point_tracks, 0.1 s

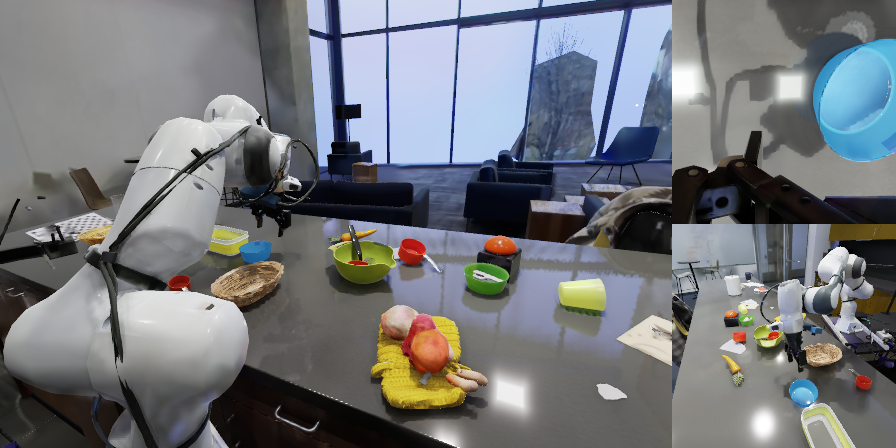R -234 29 1150, -17 89 43, -88 -33 34, 88. Camera 504, -6 -94 -33
0: (272.7, 201.0, 1.099)
1: (282.5, 237.5, 1.132)
2: (257.6, 227.0, 1.169)

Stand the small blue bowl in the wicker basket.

0: (273.2, 201.1, 1.099)
1: (282.1, 237.7, 1.132)
2: (257.8, 226.5, 1.170)
